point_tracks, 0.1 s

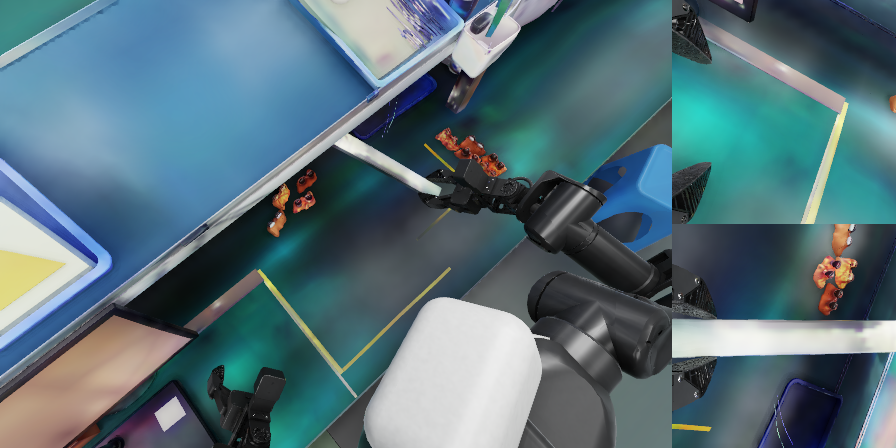R 231 -96 941, -55 -19 82, 43 -90 8, 38. L -220 342 853, -27 -25 93, 86 38 35, 92. Camera 1007, 0 -29 -96
0: (463.7, 192.4, 0.843)
1: (420.5, 197.0, 0.938)
2: (429.7, 177.0, 0.943)
10: (244.5, 405.7, 0.741)
11: (264.7, 374.8, 0.873)
12: (219.4, 363.6, 0.833)

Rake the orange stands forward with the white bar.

0: (460.8, 190.4, 0.848)
1: (418.5, 192.5, 0.943)
2: (426.2, 176.1, 0.946)
10: (244.5, 405.6, 0.741)
11: (264.6, 374.8, 0.873)
12: (219.4, 363.6, 0.833)
